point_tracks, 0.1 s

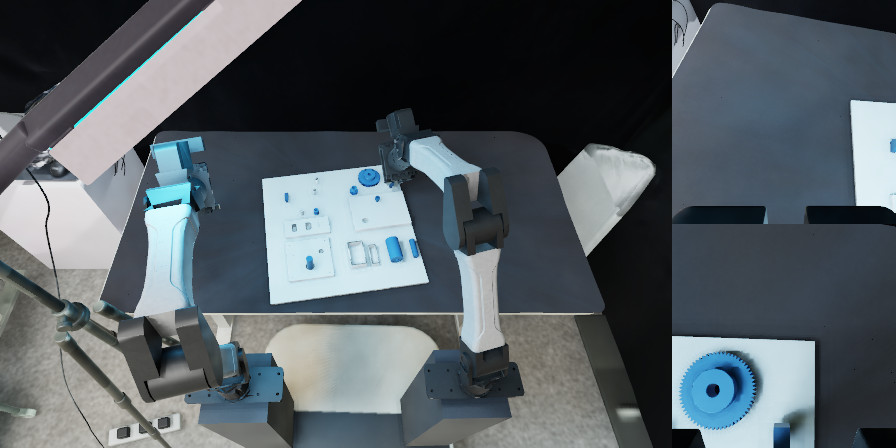R 156 -115 1117, -9 4 100, 98 -16 10, 29. L -285 -37 887, -16 -20 97, 97 -19 12, 0. Camera 917, 0 -55 -84
0: (405.0, 174.8, 0.998)
1: (384.8, 183.1, 1.115)
2: (402.3, 180.5, 1.119)
10: (194.3, 216.7, 0.771)
11: (208.7, 206.0, 0.888)
12: (199.3, 207.7, 0.885)

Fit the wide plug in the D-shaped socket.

0: (403.6, 174.3, 1.007)
1: (383.4, 182.0, 1.124)
2: (400.8, 179.3, 1.129)
10: (194.3, 216.8, 0.771)
11: (208.7, 206.1, 0.888)
12: (199.3, 207.9, 0.886)
